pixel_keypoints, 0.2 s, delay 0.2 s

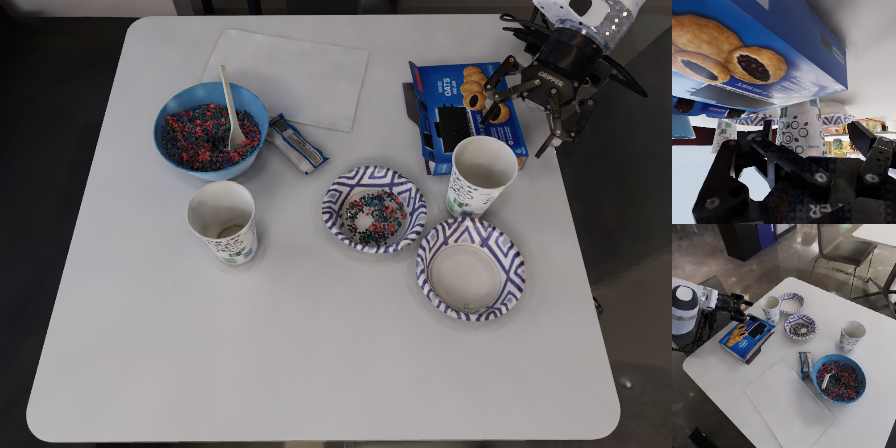R 255 -120 726, -52 82 23, 76 57 -30, 89. Camera 669, 0 -45 -89

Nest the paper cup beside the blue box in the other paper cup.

R700309488619387490684449489
